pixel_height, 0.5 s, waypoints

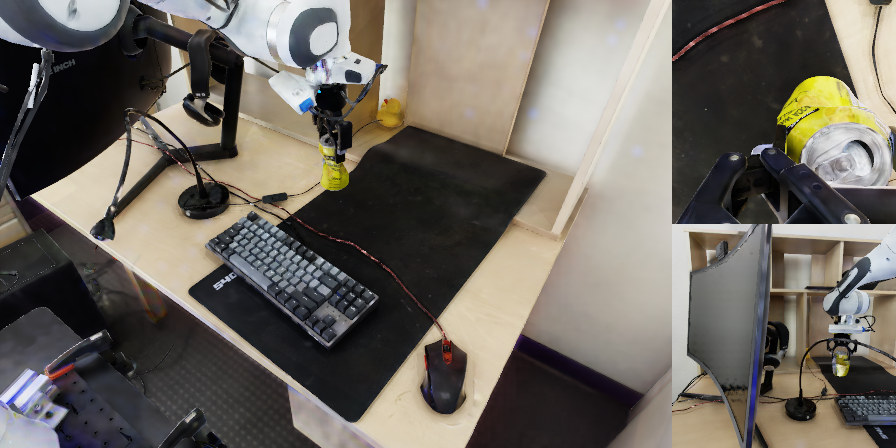R -14 494 804, 3 100 0, -45 1 89, 71. Camera 633, -1 66 75, 100 1 0

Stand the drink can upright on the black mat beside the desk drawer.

R348154133500499504499
